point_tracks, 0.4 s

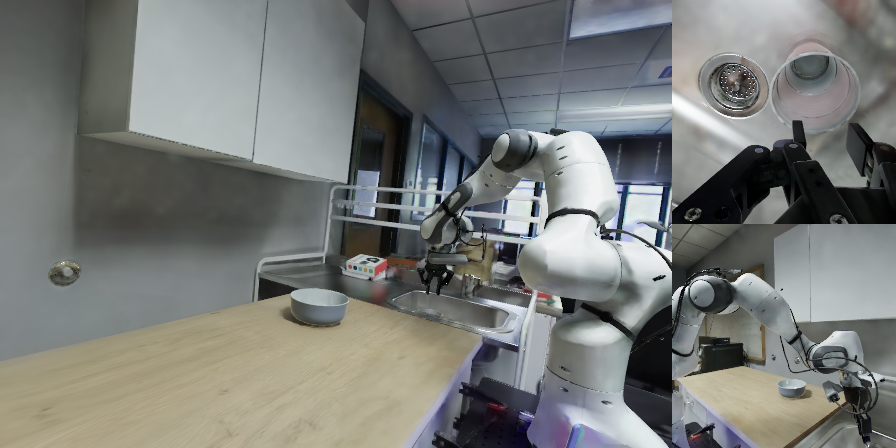R 378 263 1273, -6 97 22, -100 -6 -2, 37. Camera 496, 10 -99 -5
0: (436.8, 262.3, 1.246)
1: (440.0, 291.8, 1.274)
2: (425.5, 291.0, 1.272)

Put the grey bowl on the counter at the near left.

0: (434.9, 255.2, 1.264)
1: (438.1, 286.0, 1.276)
2: (423.9, 284.8, 1.271)
